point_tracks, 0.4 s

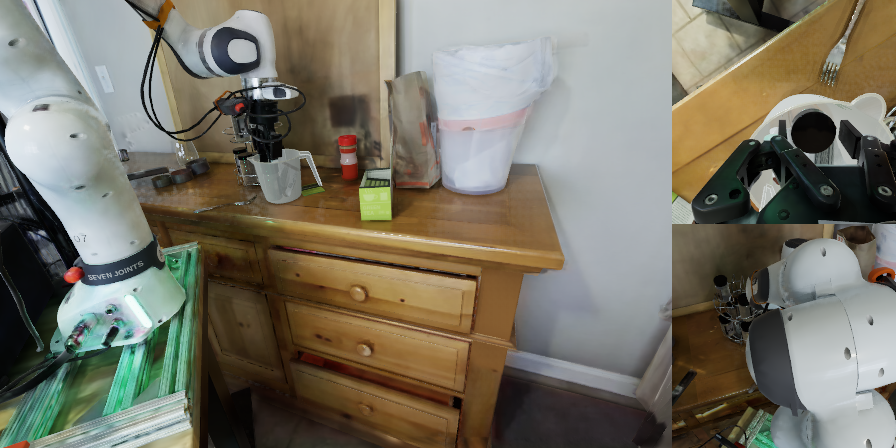R -178 -150 866, 1 90 43, -57 -35 75, 57. Camera 344, -9 -88 -46
0: (264.4, 120.4, 0.814)
1: (275.1, 170.7, 0.837)
2: (263.1, 164.3, 0.894)

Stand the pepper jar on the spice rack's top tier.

0: (265.5, 120.6, 0.818)
1: (277.5, 170.4, 0.840)
2: (265.2, 164.7, 0.897)
